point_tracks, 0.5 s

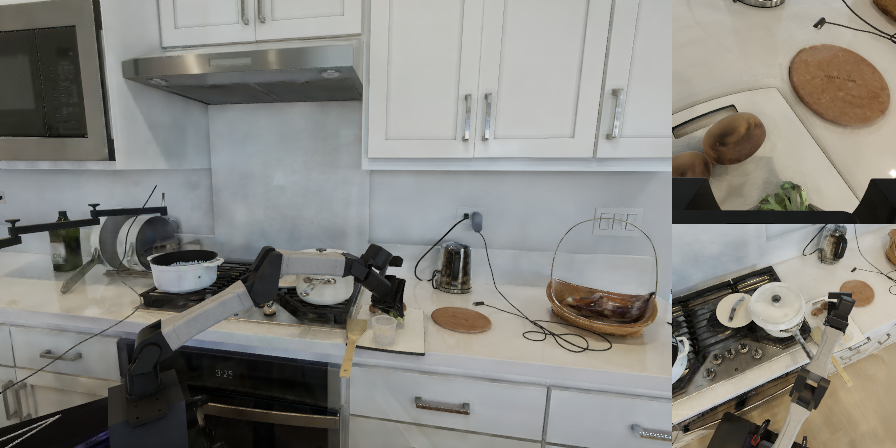R 184 280 1071, 64 53 56, 68 -5 -74, 38. Camera 497, 1 -99 -17
0: (372.7, 298.8, 1.004)
1: (388.0, 313.2, 1.093)
2: (403.0, 315.9, 1.050)

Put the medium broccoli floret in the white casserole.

0: (372.8, 290.0, 0.999)
1: (390.3, 302.3, 1.088)
2: (403.6, 305.3, 1.048)
